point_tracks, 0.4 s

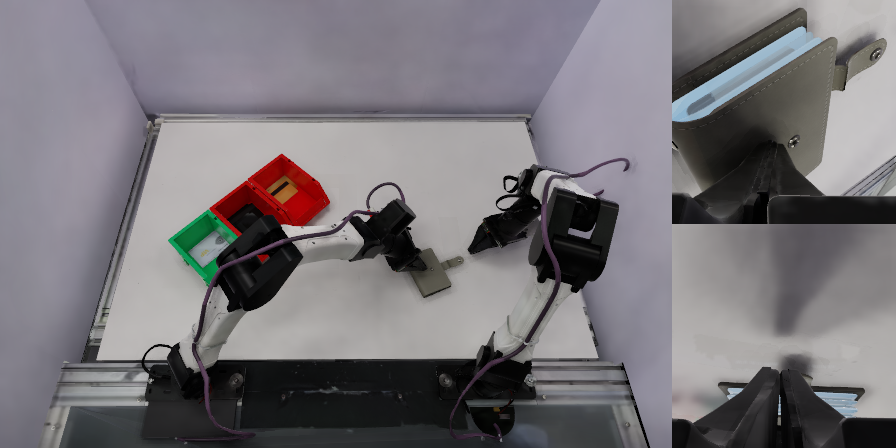R 341 61 1034, -30 55 78, 37 82 -44, 0. L 203 95 1006, 63 20 75, 70 -56 -44, 0. Camera 948, 0 -51 -86
0: (505.2, 221.6, 0.941)
1: (473.3, 245.5, 1.039)
2: (477.5, 252.4, 1.030)
10: (394.9, 256.7, 0.916)
11: (424.8, 261.9, 1.002)
12: (418.1, 266.3, 1.010)

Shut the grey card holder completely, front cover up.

0: (502.4, 226.2, 0.953)
1: (470.8, 251.1, 1.047)
2: (475.1, 257.9, 1.038)
10: (390.3, 255.1, 0.923)
11: (418.3, 260.1, 1.012)
12: (411.7, 264.5, 1.020)
